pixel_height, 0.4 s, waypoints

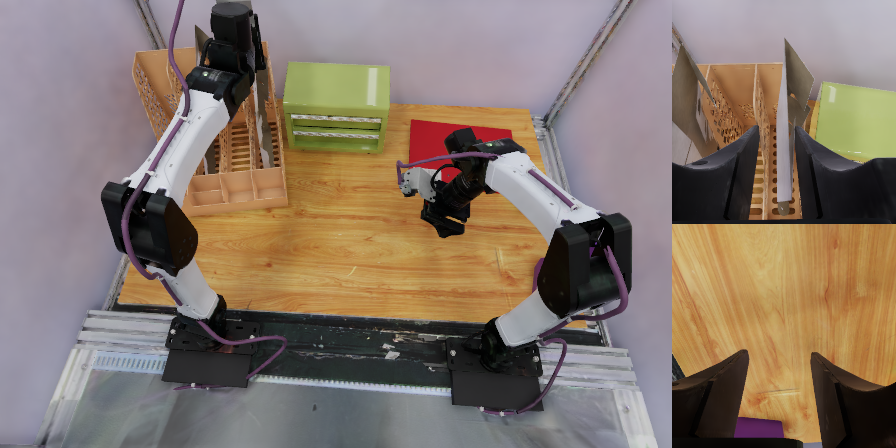R 245 772 449, -33 94 5, 20 1 98, 55. L -189 517 719, -13 22 97, 99 1 13, 30. Camera 895, 0 87 50, 100 0 0

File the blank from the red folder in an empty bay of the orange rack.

R442223123 L238047422504498499524
